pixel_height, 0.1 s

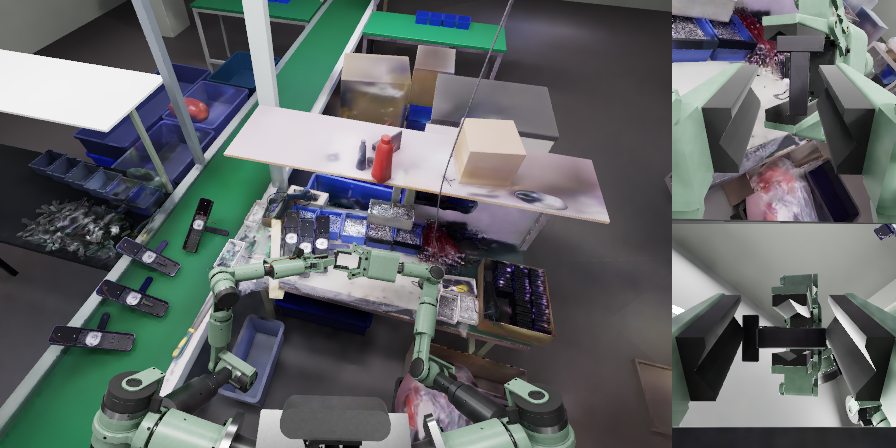R 23 946 630, -99 -16 6, -16 70 -70, 42. L -14 930 615, 86 33 39, 51 -55 -66, 28. Camera 1244, 1 77 63, 100 -2 0

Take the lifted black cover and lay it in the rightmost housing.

R338259297500500500489 L332261310501501500502
